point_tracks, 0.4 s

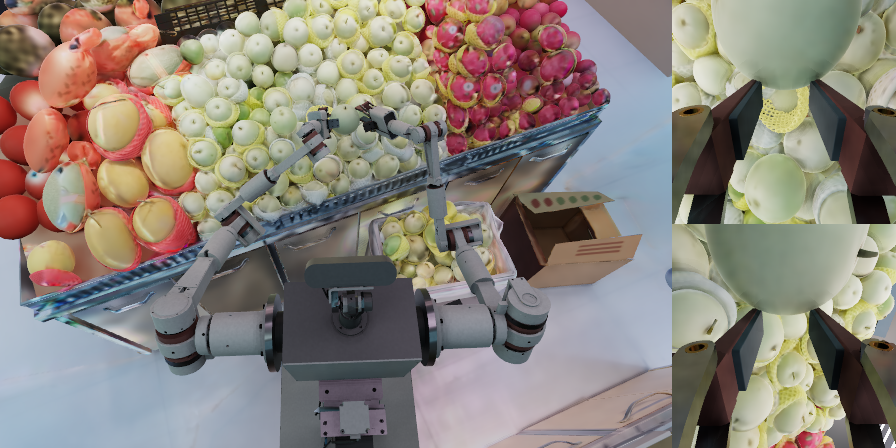R 85 -371 1346, -43 -41 80, -38 -72 -58, 34. L -26 -339 1334, 17 -31 94, 10 95 29, 34. Camera 2222, -2 -46 -89
0: (380.1, 120.8, 1.250)
1: (364.2, 120.5, 1.362)
2: (358.6, 106.3, 1.330)
10: (320.8, 124.9, 1.221)
11: (329.1, 130.5, 1.342)
12: (327.3, 113.7, 1.326)

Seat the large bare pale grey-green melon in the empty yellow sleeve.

0: (373.3, 116.6, 1.254)
1: (357.9, 116.8, 1.366)
2: (352.1, 102.5, 1.335)
10: (316.3, 120.4, 1.227)
11: (325.4, 126.1, 1.347)
12: (323.6, 109.5, 1.331)
